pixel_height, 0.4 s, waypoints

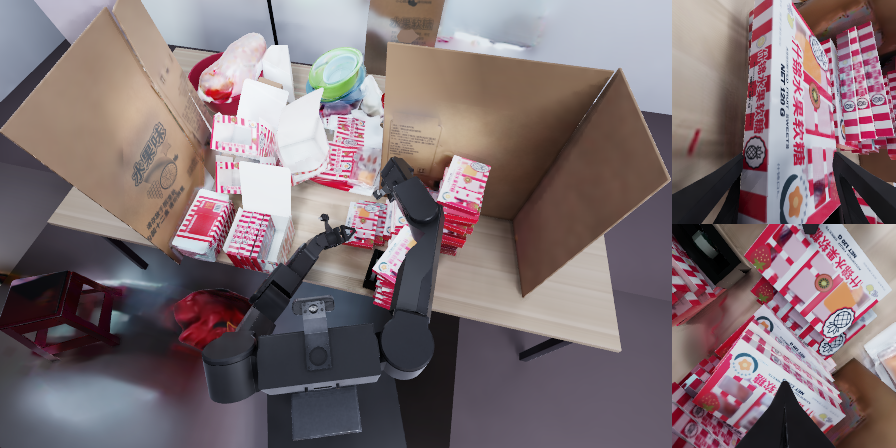R 187 1154 778, -10 99 -8, -56 1 83, 0. L 22 1314 726, 75 42 51, 55 -83 -13, 62. Camera 1390, -2 86 51, 100 2 0

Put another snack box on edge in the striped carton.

R391200235500500500501 L351231100499499504484
